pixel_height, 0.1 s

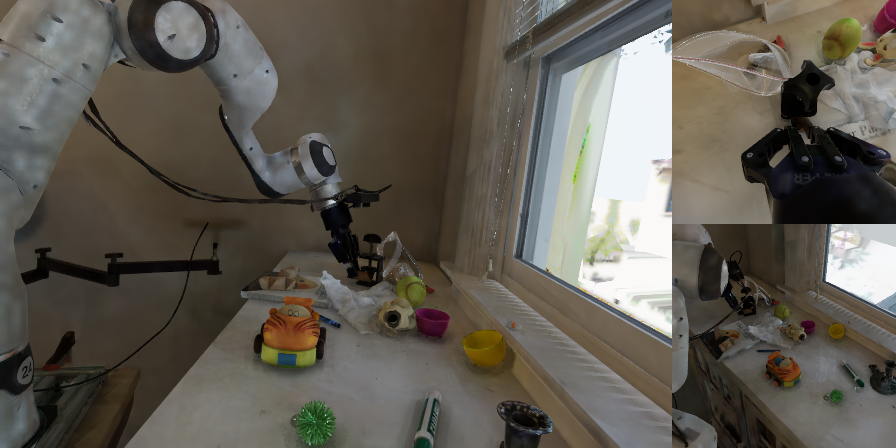R 64 239 902, 39 90 -18, -40 -1 -91, 20. Camera 266, 1 14 99, 100 -8 0

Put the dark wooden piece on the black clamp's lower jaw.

R356272024501500501480
